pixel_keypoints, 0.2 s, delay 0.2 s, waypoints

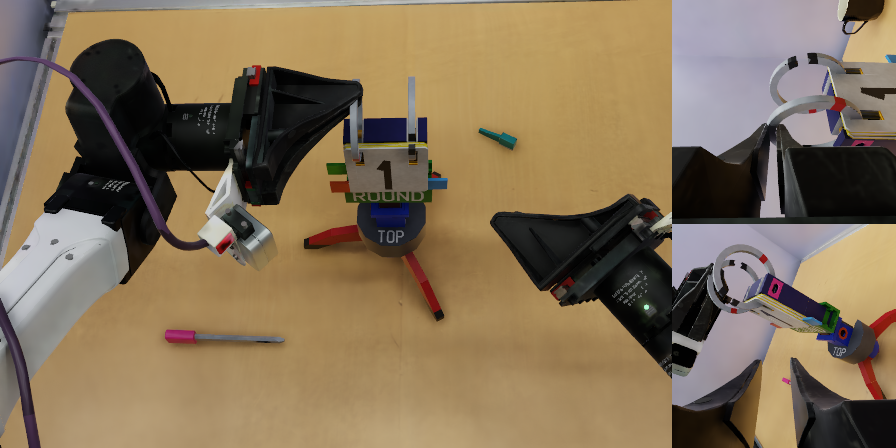R 155 -4 659, -56 -73 40, 55 3 84, 25. L 9 -103 654, 99 1 -10, 9 50 86, 8. Camera 854, -10 -43 -90

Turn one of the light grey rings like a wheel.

R779655500672491503689494498 L376298518510313504510277532
